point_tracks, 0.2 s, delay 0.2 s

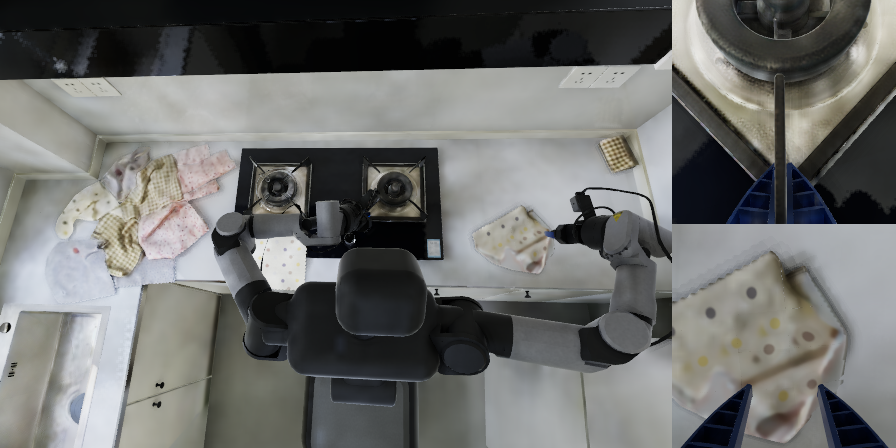R 671 29 1054, -2 0 100, 100 -5 2, 44. L 106 -37 1207, 47 -13 87, 67 69 -26, 5. Camera 1196, -7 -28 -96
0: (584.6, 234.8, 0.934)
1: (545.1, 234.1, 1.054)
2: (565.7, 233.1, 1.055)
10: (351.6, 217.3, 1.102)
11: (368.9, 215.8, 1.204)
12: (363.8, 210.9, 1.210)

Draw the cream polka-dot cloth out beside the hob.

0: (584.3, 235.1, 0.935)
1: (544.6, 234.4, 1.054)
2: (565.6, 233.4, 1.055)
10: (351.9, 217.2, 1.102)
11: (368.7, 215.2, 1.204)
12: (364.7, 211.3, 1.209)
